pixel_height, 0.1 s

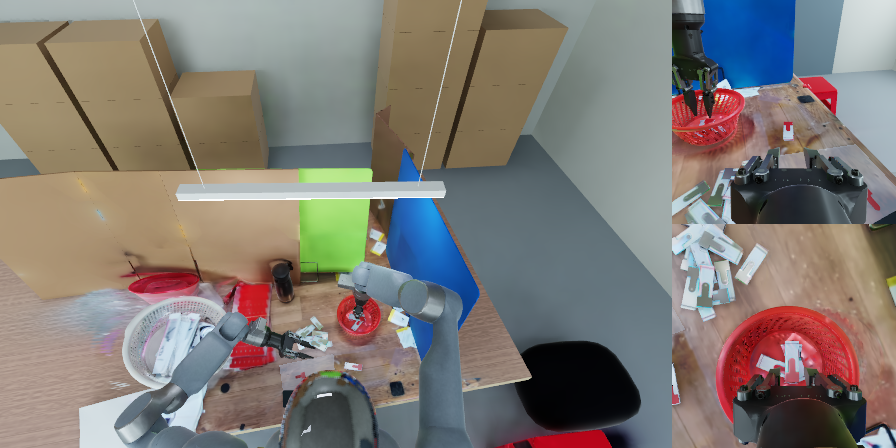R 89 1245 658, -3 100 5, 28 -4 96, 31. L -87 1205 487, 87 47 -11, -12 0 -99, 32. Camera 1296, 0 73 68, 100 0 0

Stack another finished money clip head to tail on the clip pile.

R358314046500500500501 L312353090500500500501
